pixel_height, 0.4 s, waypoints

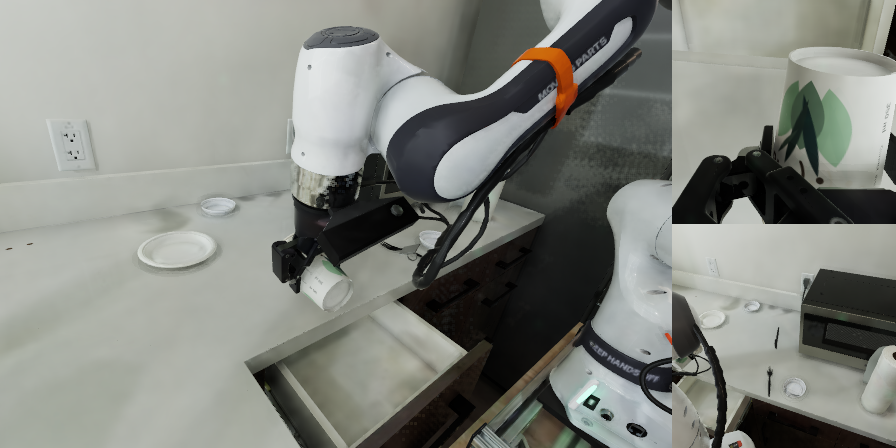R 0 302 438, 0 97 26, -76 17 -63, 75. Camera 396, 5 42 90, 99 -11 0

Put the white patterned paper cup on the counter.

R255277085504437506499
